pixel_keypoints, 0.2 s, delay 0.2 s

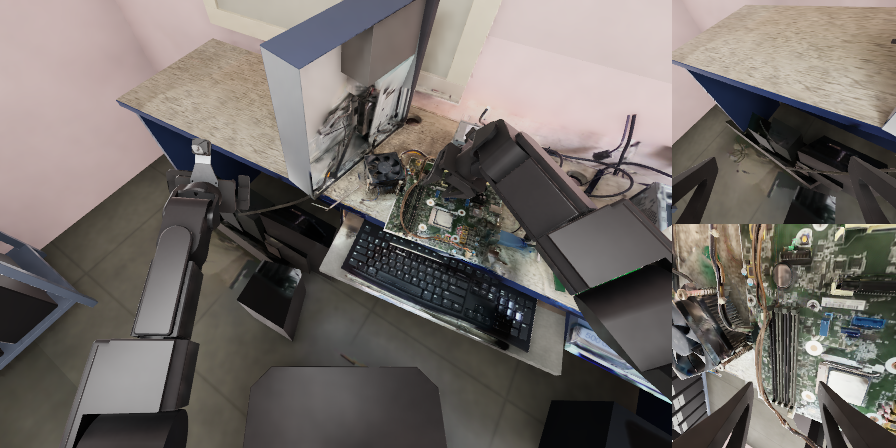R 222 -82 659, -37 33 87, 85 50 17, 50. L -249 -96 630, -9 -49 87, 99 7 14, 100. Base. Camera 603, 0 -50 -87

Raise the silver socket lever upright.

R663420505607448507629471503 L366469500410436499355429501 B500500500
